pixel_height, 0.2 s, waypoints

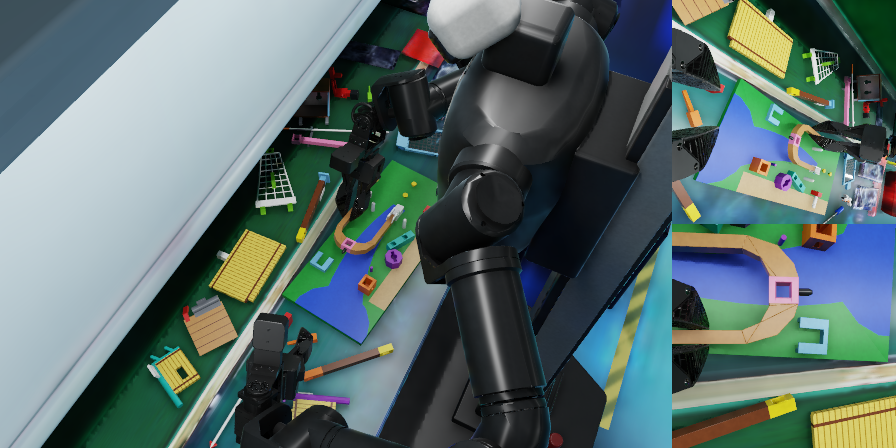R 28 1217 850, -19 93 -32, -86 -1 51, 12. L -80 1075 501, 14 57 81, 99 0 -17, 30. Camera 1265, 0 83 56, 100 0 0

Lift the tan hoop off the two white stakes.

R349219038500500499488 L291331190500500500499
